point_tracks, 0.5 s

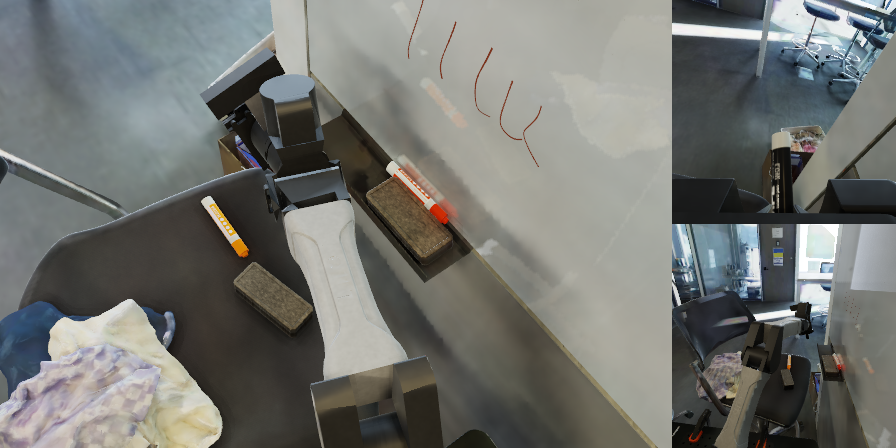R -98 -134 809, -43 -54 72, 81 -59 5, 16. Camera 829, 0 -49 -87
0: (298.9, 167.9, 0.723)
1: (254.4, 134.6, 0.808)
2: (275.6, 119.5, 0.810)

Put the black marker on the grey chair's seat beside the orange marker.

0: (292.2, 205.7, 0.804)
1: (252.9, 177.4, 0.893)
2: (263.9, 170.5, 0.898)
